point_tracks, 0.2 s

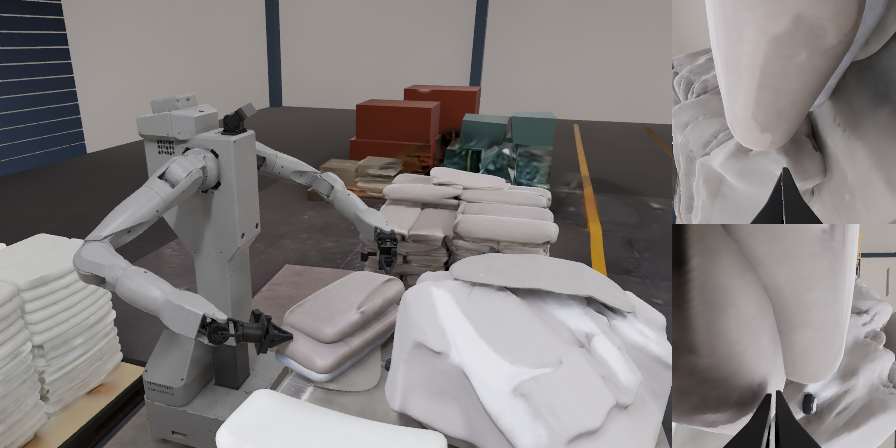R -138 329 1488, 92 16 37, 28 -91 -29, 3. L 195 178 1892, -6 59 -81, -1 81 59, 0. Head 14 56. Camera 955, 0 -94 -34
0: (249.1, 332.7, 1.444)
1: (288.1, 339.4, 1.491)
2: (290.1, 332.8, 1.485)
10: (387.5, 251.2, 1.988)
11: (388.1, 273.5, 1.898)
12: (388.4, 269.5, 1.886)
head: (0.246, 0.983)

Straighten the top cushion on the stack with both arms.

0: (259.0, 329.4, 1.455)
1: (297.7, 335.3, 1.501)
2: (299.4, 329.5, 1.495)
10: (384.6, 254.0, 1.973)
11: (385.6, 276.4, 1.881)
12: (386.0, 272.3, 1.869)
